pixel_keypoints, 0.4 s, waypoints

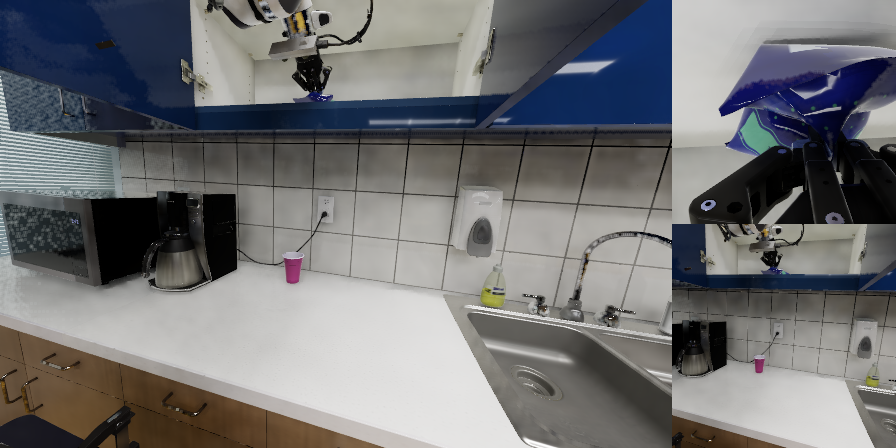R -59 -421 715, 20 58 79, -94 -11 32, 11. Camera 409, 6 -99 -16

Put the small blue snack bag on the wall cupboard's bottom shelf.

R472253501492315492473317509
